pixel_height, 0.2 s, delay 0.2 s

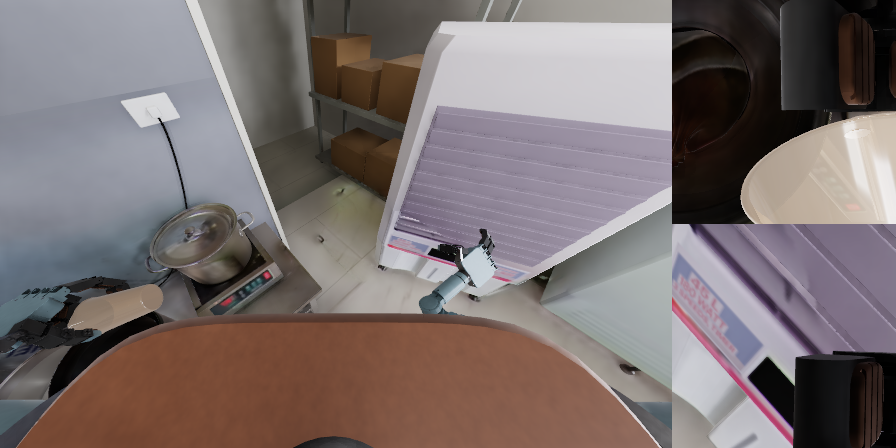R 457 620 398, -20 71 68, -97 -7 -22, 144, tips -79 -43 124, -125 -203 92, -101 -217 86, -14 -81 62, 5 -92 53. L -568 481 121, 25 96 -9, -34 18 92, 82, tips -69 64 113, -94 165 114, -66 168 113, -12 82 60, 8 92 53. Base. Camera 929, -1 77 64, 100 1 0

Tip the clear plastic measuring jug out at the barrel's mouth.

R456247309500500500501i500500500m500500500 L154298415517518523453t500500500i500500500m500500500r500500501l500500500
